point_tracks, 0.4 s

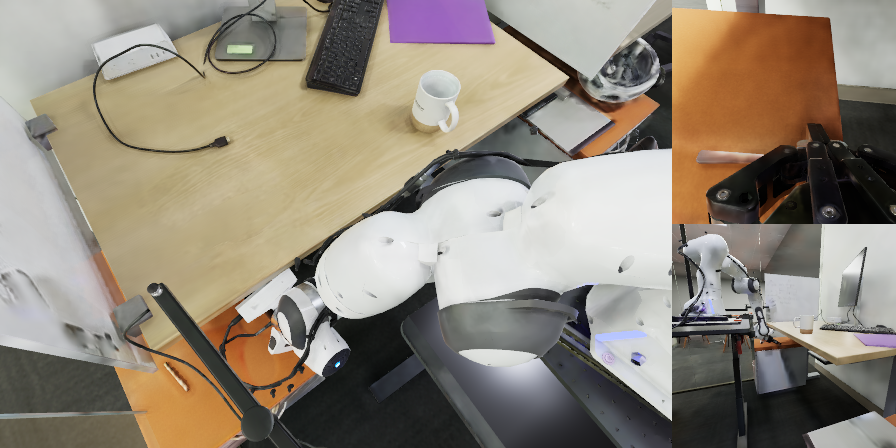R -212 136 918, -63 -37 68, 72 -61 33, 1. Camera 676, 1 -45 -89
0: (276.6, 302.4, 0.836)
1: (248.8, 280.5, 0.914)
2: (255.3, 275.1, 0.921)

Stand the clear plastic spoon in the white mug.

0: (278.4, 316.5, 0.816)
1: (252.5, 291.1, 0.898)
2: (259.3, 285.9, 0.904)
